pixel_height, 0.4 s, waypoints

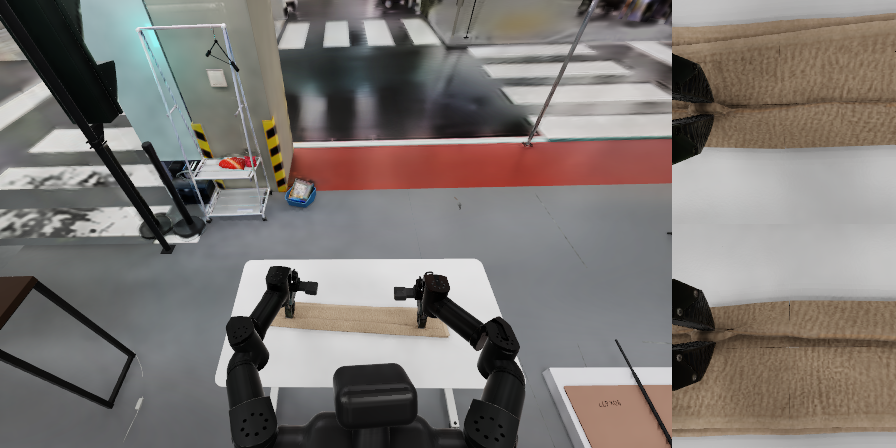R 316 1241 571, -1 99 -16, 10 16 98, 9. L -232 1249 627, -2 99 -17, -11 -17 -98, 9. Camera 1281, -2 73 68, 100 3 0

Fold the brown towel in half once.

R421329063505500500491 L289318056505500499491
